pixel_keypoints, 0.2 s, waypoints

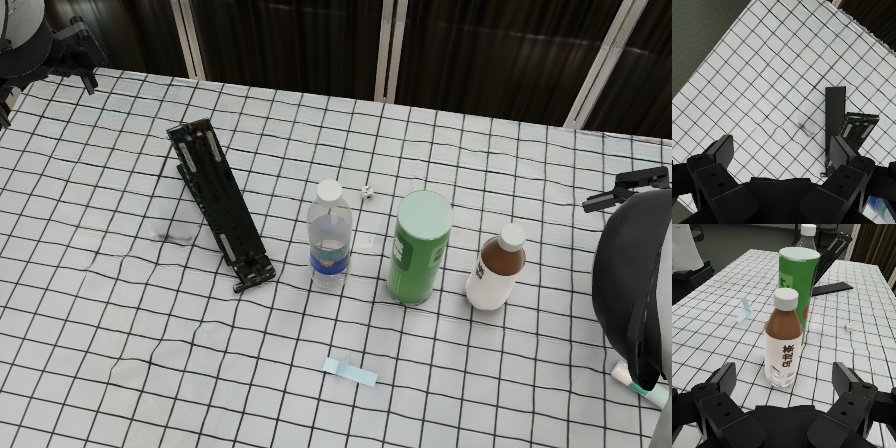R 323 19 808, -89 26 39, -6 -89 46, 85. L -309 -131 698, -12 31 94, 87 -42 25, 85. Camera 864, 0 -51 -86

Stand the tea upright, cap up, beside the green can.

R865482495778586489754470497 L172218500261290501162347498
